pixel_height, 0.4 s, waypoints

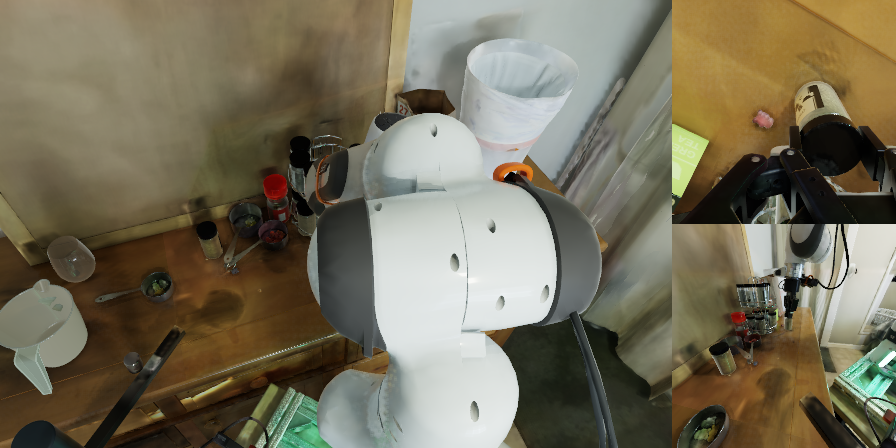R 79 815 616, -8 99 7, -66 0 -75, 45. Camera 898, 1 78 63, 100 -2 0

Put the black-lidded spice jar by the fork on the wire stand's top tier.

R370222132500502501481
